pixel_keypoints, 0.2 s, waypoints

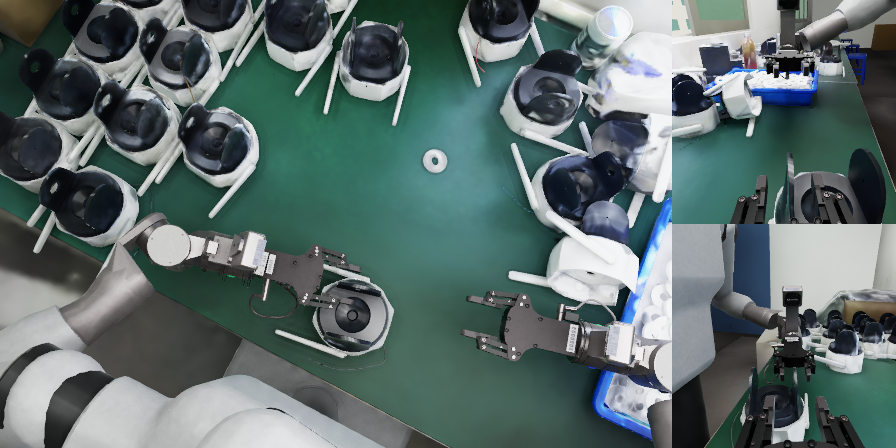R 186 126 774, -97 -23 4, 23 -95 21, 38. L 18 89 848, 97 24 4, -23 95 -20, 41. Camera 965, 0 -21 -98

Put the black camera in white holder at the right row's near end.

R723669500633672499640605501 L442565508515620508524566507
